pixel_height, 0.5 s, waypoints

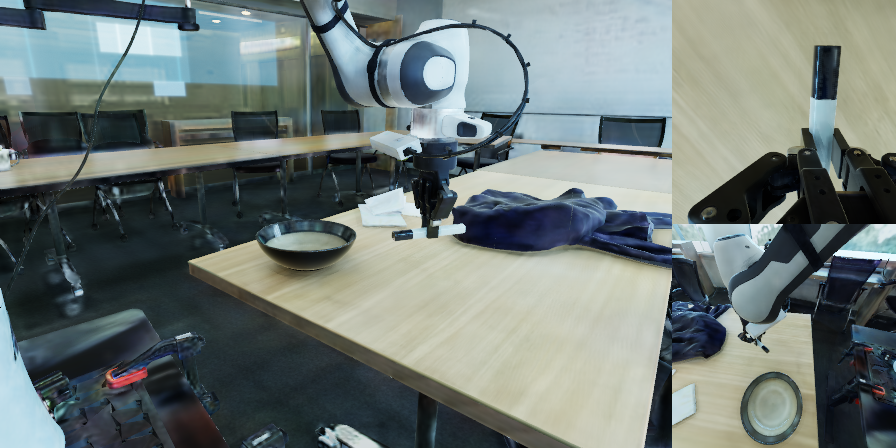R 175 231 717, 1 100 2, -24 -1 97, 18. Camera 321, 0 29 96, 100 0 0

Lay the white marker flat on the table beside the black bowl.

R441265019497521502482
